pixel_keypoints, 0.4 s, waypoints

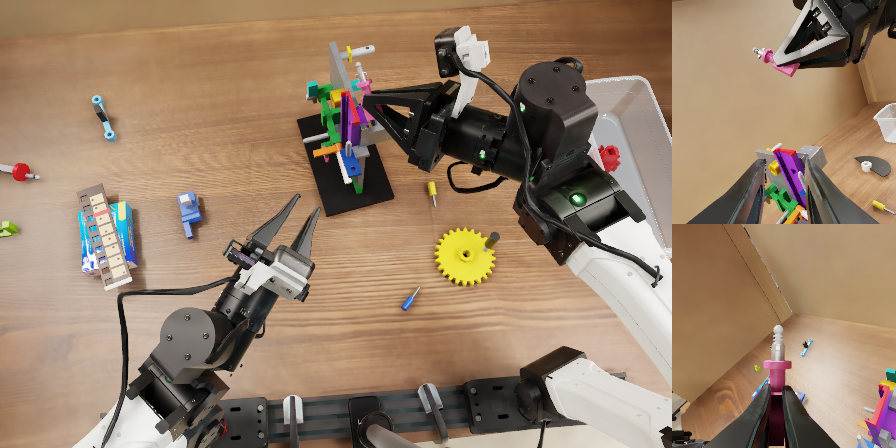R 44 -134 609, -87 -38 30, 47 -51 72, 8. L -39 -16 636, 51 -85 12, 83 52 20, 25. Camera 891, -1 -37 -93

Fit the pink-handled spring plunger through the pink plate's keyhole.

R630392513537302512545302506 L400578493478466484450437509
